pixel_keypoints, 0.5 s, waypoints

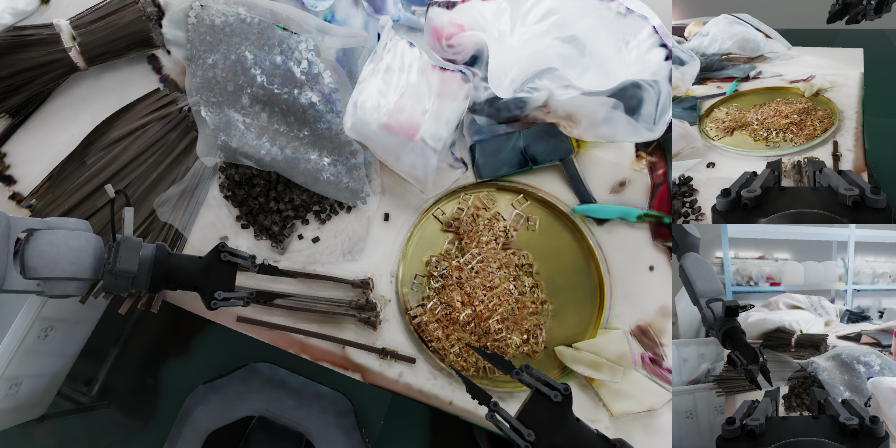R 153 162 625, -77 -55 32, 62 -76 19, 32. L -68 89 754, 92 17 34, -9 97 -24, 26. Camera 876, 0 -25 -97

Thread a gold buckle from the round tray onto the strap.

done
